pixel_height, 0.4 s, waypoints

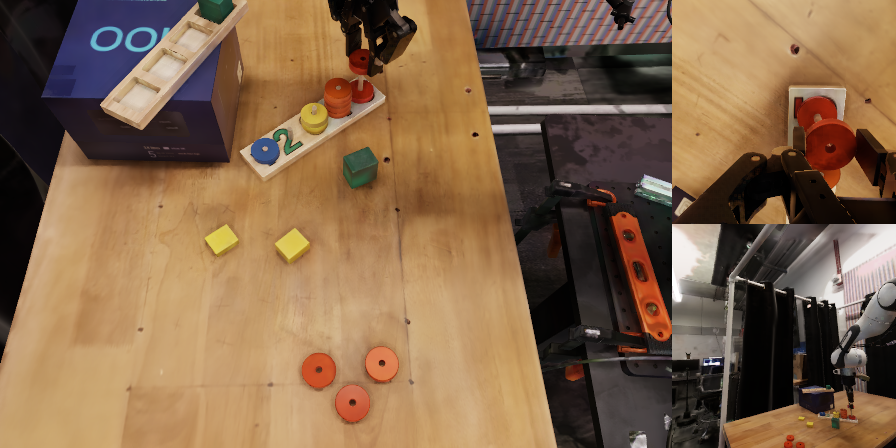R 39 471 479, 2 100 0, 63 -1 -78, 36. Camera 552, 0 89 45, 100 0 0

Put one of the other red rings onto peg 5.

R365058077500500501464
